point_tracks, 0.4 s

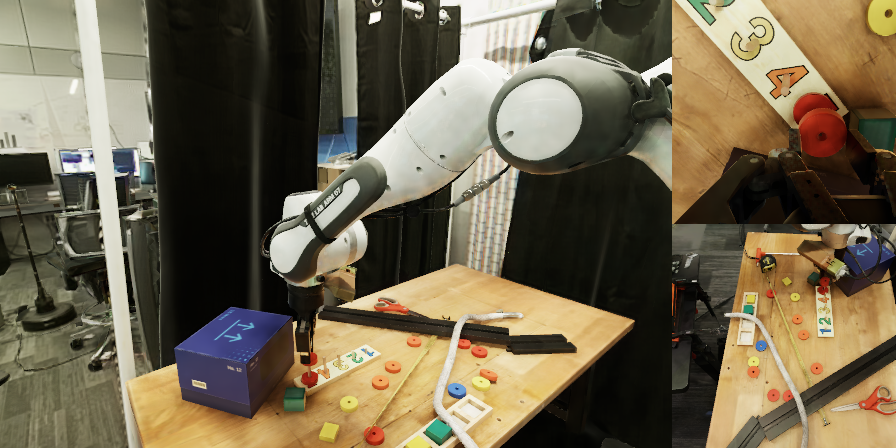R -60 274 791, 2 97 24, -6 24 -97, 35. Camera 537, -2 -97 -24
0: (305.6, 300.9, 0.762)
1: (309.4, 345.9, 0.817)
2: (306.1, 360.7, 0.764)

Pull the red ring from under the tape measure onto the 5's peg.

0: (306.2, 301.7, 0.761)
1: (309.6, 348.1, 0.810)
2: (306.9, 360.2, 0.767)
